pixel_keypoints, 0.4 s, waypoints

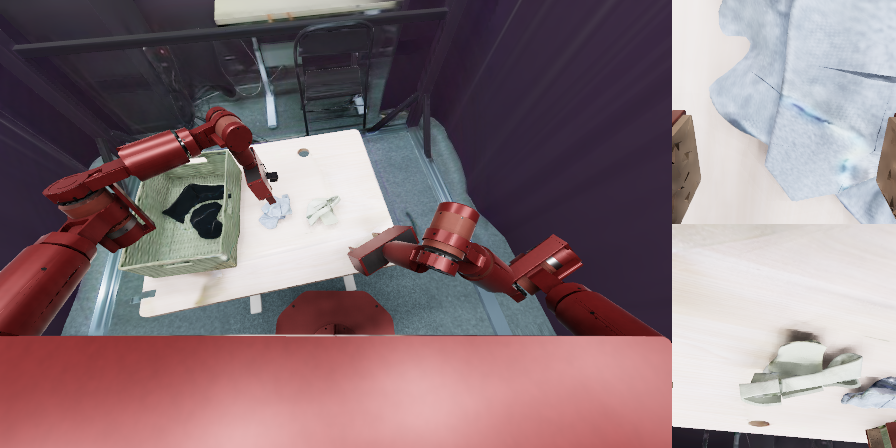R 77 54 618, -27 -2 96, -85 47 -23, 69. L -221 -99 761, 14 47 87, 37 79 -49, 52. Base. Head 0 64. Camera 701, 0 -44 -90

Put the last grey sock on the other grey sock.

R549538500540519499515541501 L415411470435464469430437478 B500500500
